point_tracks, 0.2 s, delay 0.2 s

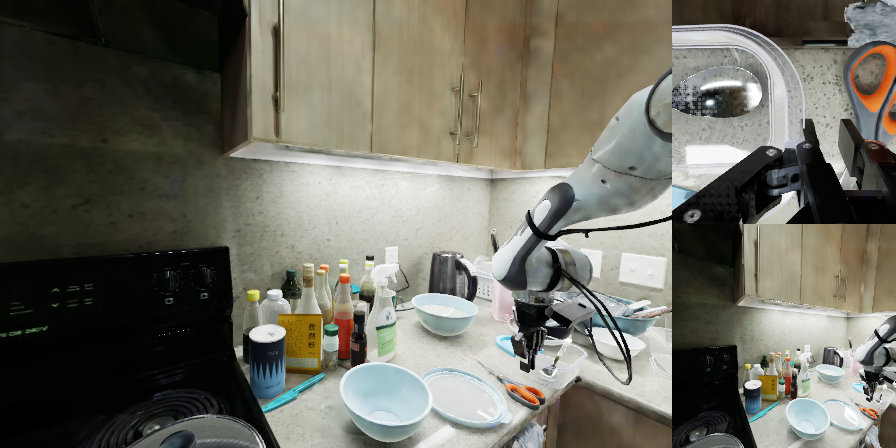R 488 359 715, -1 100 7, -85 3 -52, 21. Camera 469, 2 -100 -9
0: (530.4, 319.0, 0.706)
1: (531.5, 362.5, 0.725)
2: (523.6, 367.2, 0.704)

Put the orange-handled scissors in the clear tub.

0: (530.7, 318.1, 0.704)
1: (531.0, 361.2, 0.726)
2: (523.0, 366.0, 0.704)
